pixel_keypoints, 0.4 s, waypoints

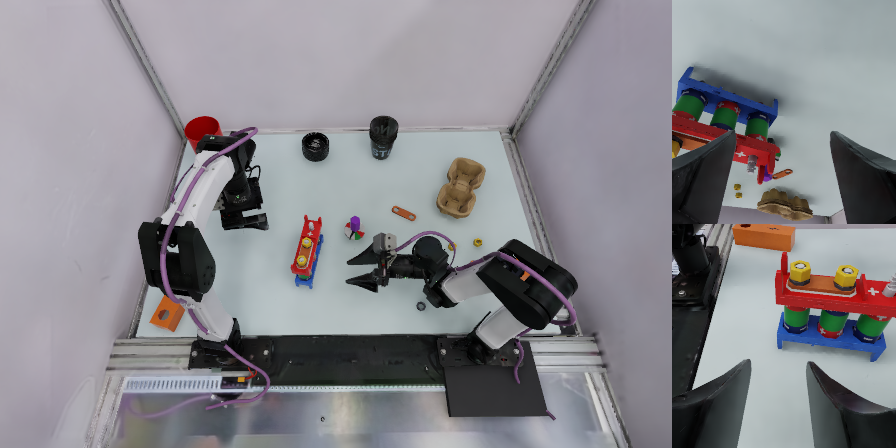R 38 116 907, -100 -1 9, 6 -86 50, 47. L -195 -24 941, -3 53 85, -27 -82 51, 77. Camera 969, -2 -51 -86

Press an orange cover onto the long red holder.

R564572500515587502516554498 L356498501356519493380557504
